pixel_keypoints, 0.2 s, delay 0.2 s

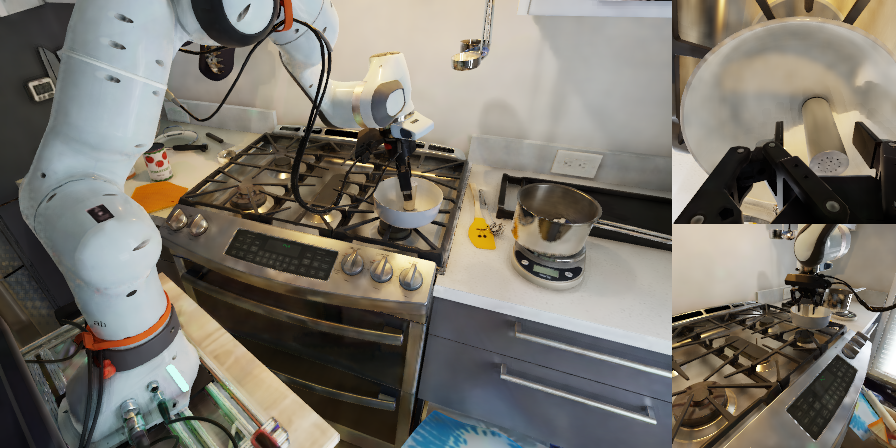R 188 -85 1008, 24 81 54, 12 -58 81, 63. Camera 633, -3 -81 -59

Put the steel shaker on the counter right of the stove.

R567392507575465511574443504
